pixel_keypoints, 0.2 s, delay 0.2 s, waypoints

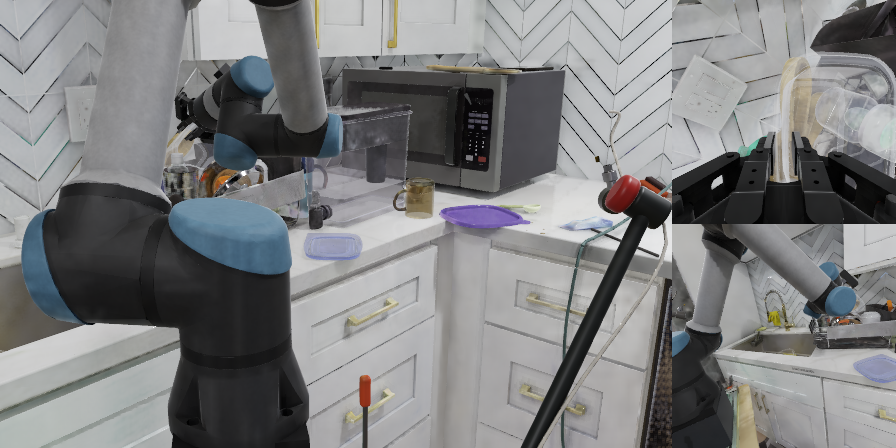R -311 -196 1353, -59 22 78, 67 67 32, 14. Camera 410, 0 -96 -27

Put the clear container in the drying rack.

R378338501342353498363384504
